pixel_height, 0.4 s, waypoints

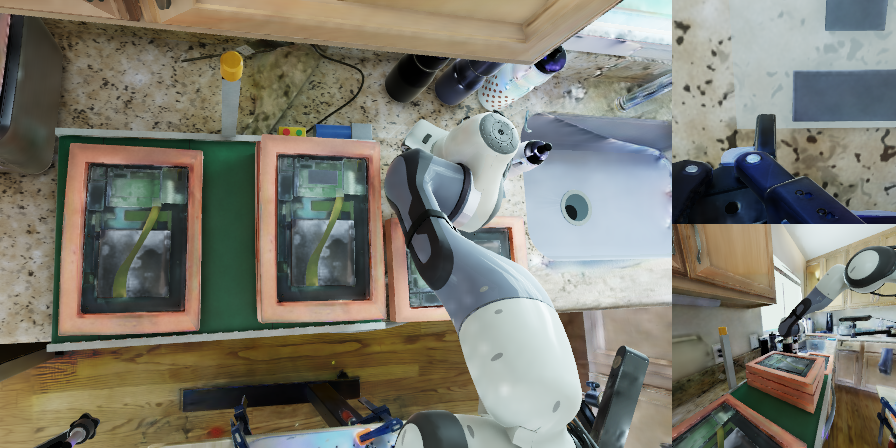R 380 901 217, -2 100 -1, 14 -1 -99, 69. Camera 934, 24 96 13, 97 -24 0

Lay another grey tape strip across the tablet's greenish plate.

R403185010500499498499
